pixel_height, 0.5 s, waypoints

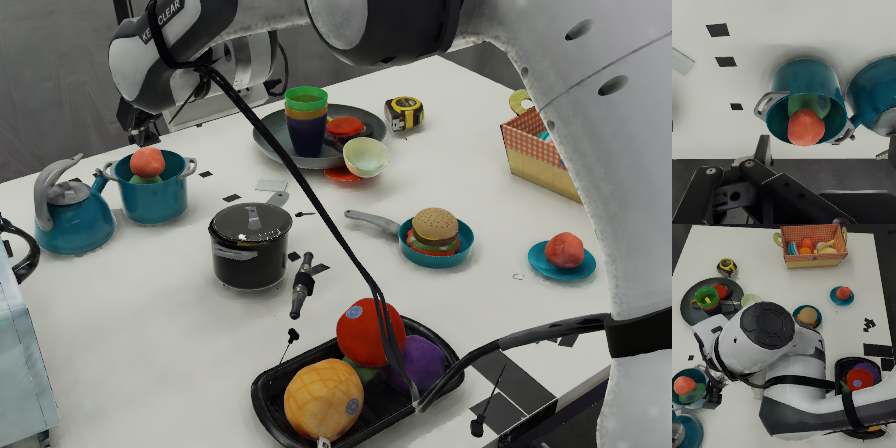R -244 509 980, -28 88 39, -81 0 -58, 88. Camera 698, 0 57 82, 100 0 0

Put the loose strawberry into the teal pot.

done
